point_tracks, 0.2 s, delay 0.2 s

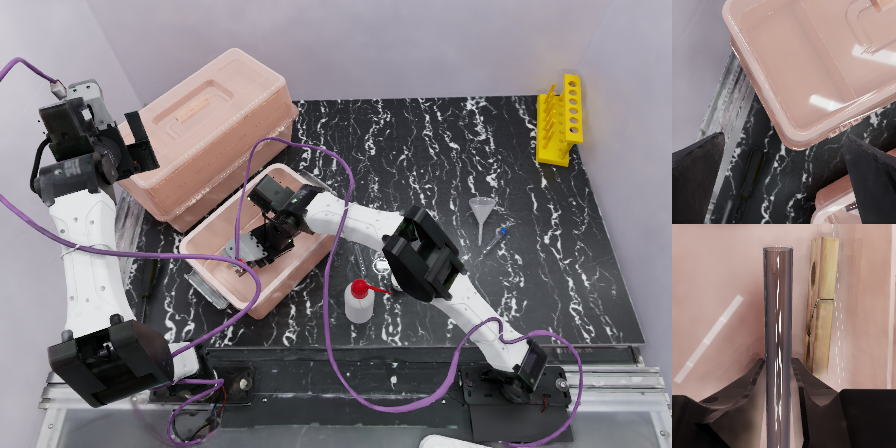R -161 67 1028, -56 54 63, -62 -78 12, 18. L -393 -114 827, -26 -36 90, 94 -31 15, 91. Camera 941, -3 -50 -86
0: (291.3, 225.1, 0.953)
1: (269.8, 260.3, 1.026)
2: (259.8, 247.1, 1.031)
10: (107.6, 179.3, 0.719)
11: (151.0, 152.9, 0.835)
12: (89.2, 170.4, 0.819)

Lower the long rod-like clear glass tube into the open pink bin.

0: (292.0, 226.6, 0.956)
1: (270.2, 260.7, 1.030)
2: (261.9, 249.8, 1.034)
10: (107.7, 179.3, 0.719)
11: (151.1, 152.9, 0.835)
12: (89.3, 170.3, 0.819)
